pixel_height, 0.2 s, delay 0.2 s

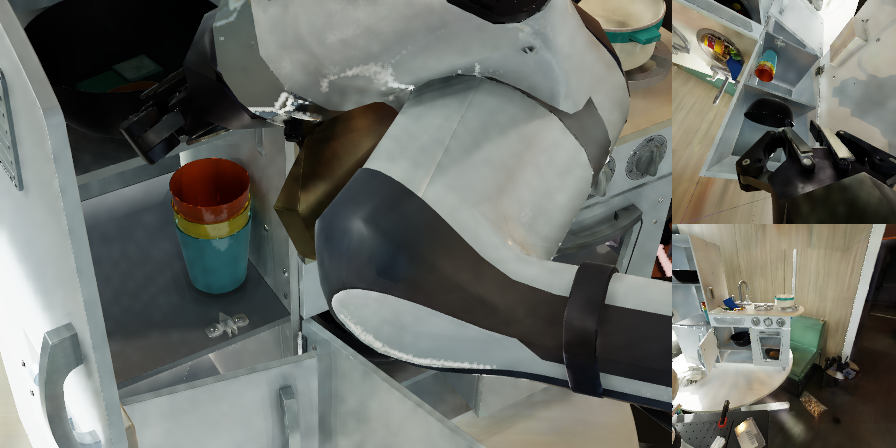R -111 405 596, -50 63 60, -65 18 -73, 40. Camera 670, 0 65 76, 100 0 0

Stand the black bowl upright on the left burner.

R112094250496483494499
